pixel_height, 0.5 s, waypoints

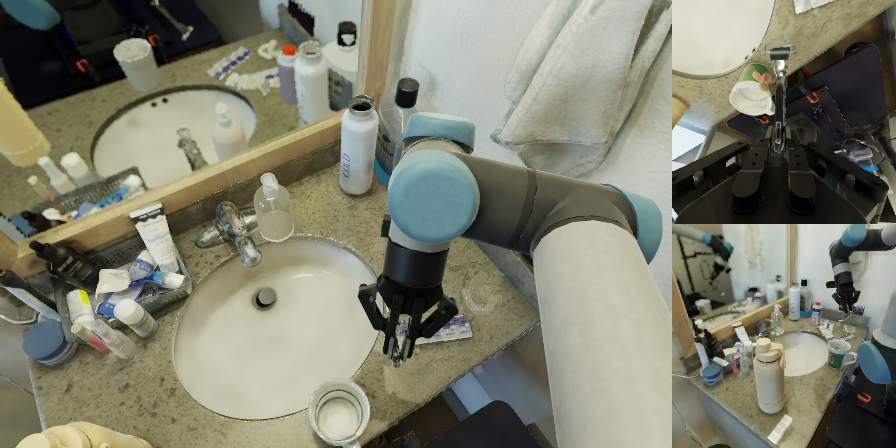R 93 574 179, -10 81 -58, 99 0 -16, 12. Camera 806, 1 84 55, 100 -2 0

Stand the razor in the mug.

R338409241467500505488
